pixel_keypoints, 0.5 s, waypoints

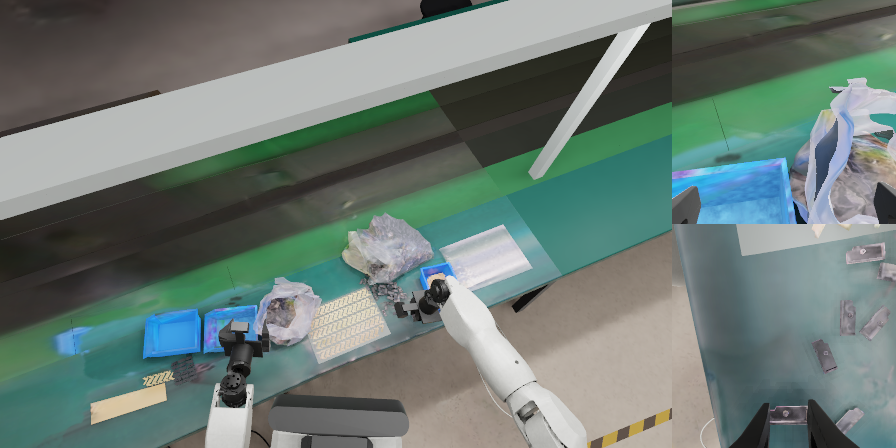R 252 294 1435, -27 52 81, -23 -85 47, 20. L -247 281 1280, 2 -62 78, 100 4 0, 89. Camera 1430, 1 -49 -87

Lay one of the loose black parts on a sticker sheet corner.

R566620483553646487551638481 L406700499431648499395645499
